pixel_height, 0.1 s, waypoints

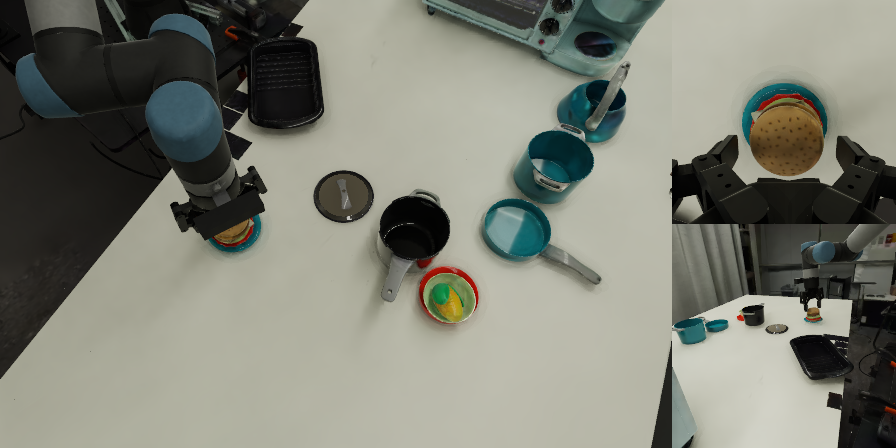R -190 663 354, -7 99 11, -86 -1 -51, 85. Camera 730, -1 89 45, 100 1 0

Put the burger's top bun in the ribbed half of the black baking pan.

R227216065500500500500
